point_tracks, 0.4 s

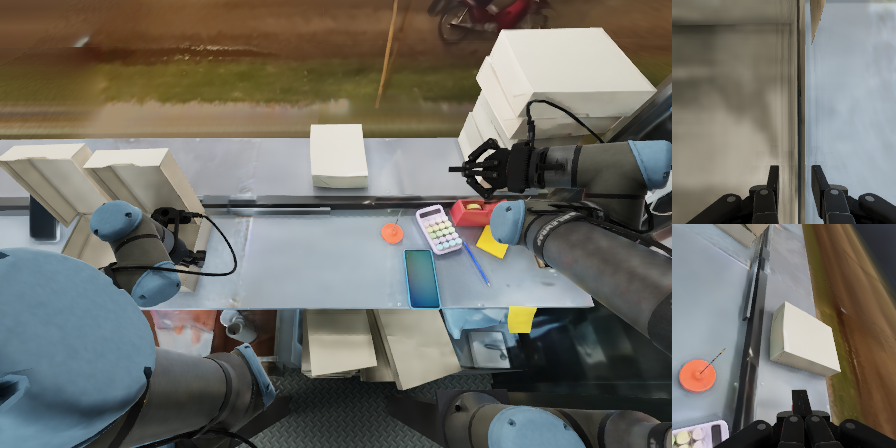R 274 -125 655, -70 -12 70, -1 -98 -18, 0. L -394 110 789, 0 36 93, 100 0 0, 30. Camera 737, -1 -49 -87
0: (514.9, 168.7, 0.571)
1: (454.9, 173.9, 0.657)
2: (455.5, 164.9, 0.653)
10: (170.1, 251.7, 0.678)
11: (202.9, 263.6, 0.789)
12: (184.7, 263.6, 0.790)

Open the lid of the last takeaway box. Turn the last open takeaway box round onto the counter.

0: (513.0, 165.4, 0.571)
1: (453.3, 172.1, 0.657)
2: (453.8, 163.1, 0.654)
10: (168.5, 250.8, 0.671)
11: (202.0, 262.9, 0.782)
12: (183.7, 263.1, 0.783)
